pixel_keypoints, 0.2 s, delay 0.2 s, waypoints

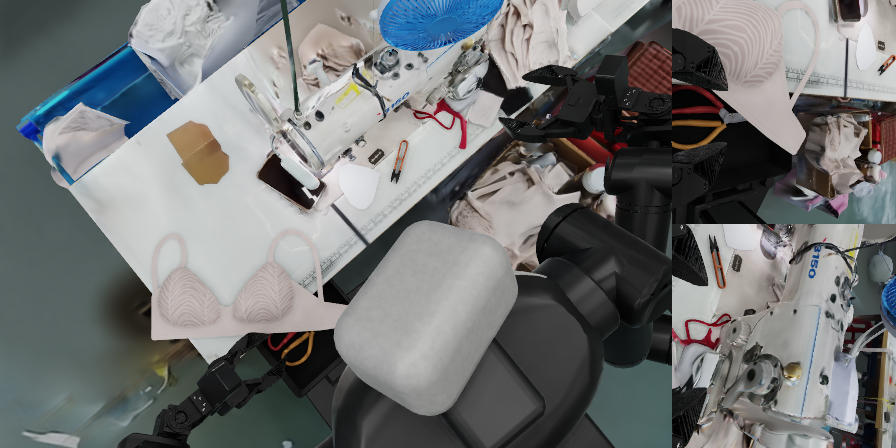R 325 -240 938, -70 -33 63, 51 -85 14, 92. L -124 250 994, 58 -33 74, 64 75 -17, 49. Camera 1075, 0 -17 -99

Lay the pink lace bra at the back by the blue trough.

L344705534411693492391633494
